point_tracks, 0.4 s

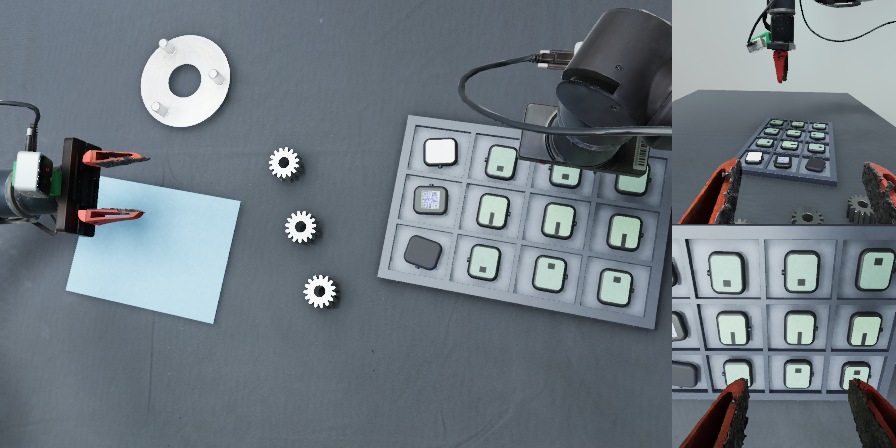R 233 -59 659, 21 15 97, 96 16 -23, 45. L -227 -42 749, 94 -2 -34, -3 99 -15, 58. Camera 852, -21 -15 -97
0: (591.0, 128.7, 0.543)
1: (537.1, 159.5, 0.666)
2: (605.7, 168.9, 0.651)
10: (50.6, 191.0, 0.790)
11: (132.1, 220.7, 0.743)
12: (137.4, 152.8, 0.755)

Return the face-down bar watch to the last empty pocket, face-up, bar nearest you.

done
